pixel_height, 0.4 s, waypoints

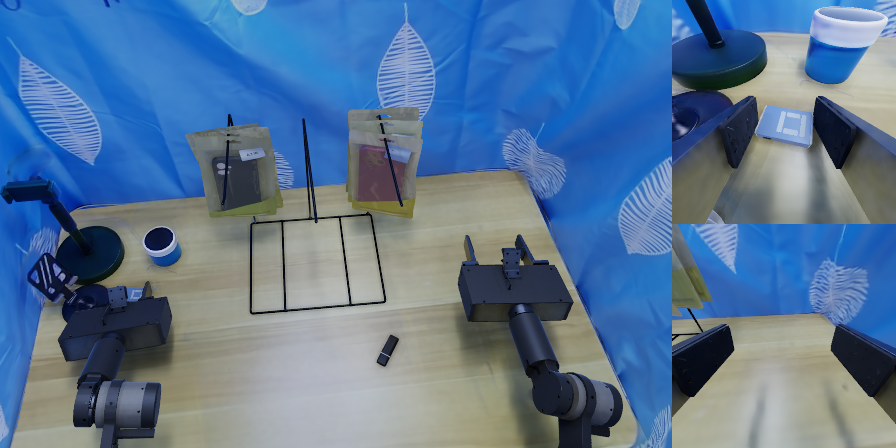R 284 762 502, -2 26 97, 100 0 2, 85. L -381 849 451, -16 52 84, 98 -1 19, 46. Camera 867, 0 81 58, 100 0 0

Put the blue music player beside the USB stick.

R494245104500500500501 L132292022500500500494
